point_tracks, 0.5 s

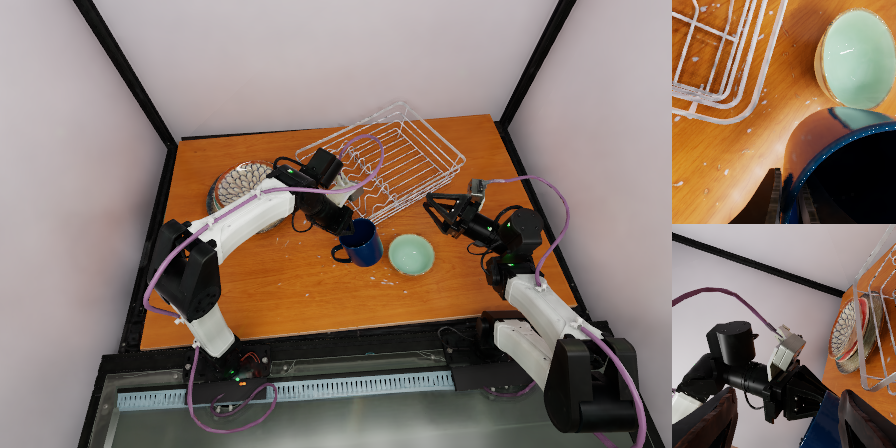R 206 -46 762, -83 -50 25, 13 26 96, 53. L 28 15 842, 53 41 74, 68 31 -66, 7. Camera 883, -3 -52 -86
0: (482.3, 230.7, 0.732)
1: (433.0, 197.2, 0.727)
2: (428.7, 208.1, 0.797)
10: (319.6, 208.3, 0.753)
11: (351.8, 232.0, 0.834)
12: (343.9, 228.4, 0.851)

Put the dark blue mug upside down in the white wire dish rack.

0: (482.3, 230.5, 0.732)
1: (433.2, 196.7, 0.727)
2: (428.9, 207.5, 0.797)
10: (307.1, 196.5, 0.748)
11: (355.2, 213.5, 0.795)
12: (350.4, 214.1, 0.812)
